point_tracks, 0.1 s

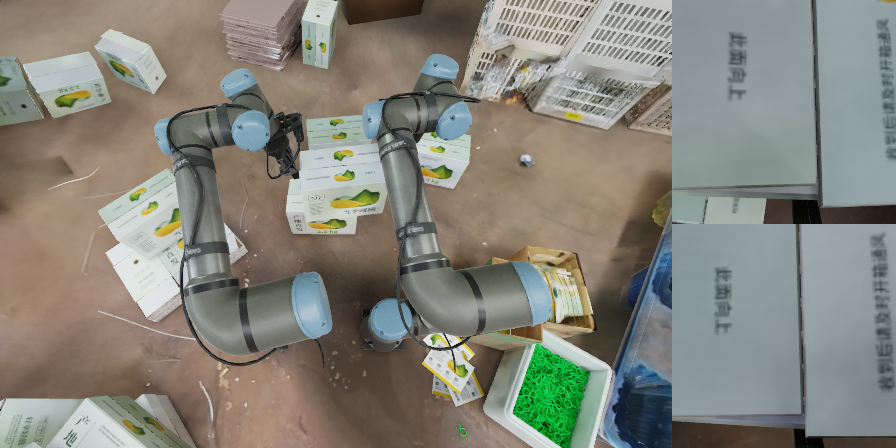R 167 -181 933, -24 53 81, -13 -84 52, 0. L -120 -147 918, 33 54 78, 13 79 -60, 0. Camera 1151, 0 -46 -89
0: (407.8, 133.9, 0.836)
1: (391.6, 166.9, 0.928)
2: (390.2, 161.9, 0.938)
10: (276.6, 145.4, 0.825)
11: (296.1, 177.3, 0.912)
12: (295.8, 172.6, 0.924)

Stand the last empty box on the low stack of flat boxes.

0: (401.0, 133.6, 0.837)
1: (385.2, 166.6, 0.929)
2: (383.8, 161.7, 0.939)
10: (270.6, 146.4, 0.824)
11: (291.1, 178.1, 0.911)
12: (290.7, 173.4, 0.923)
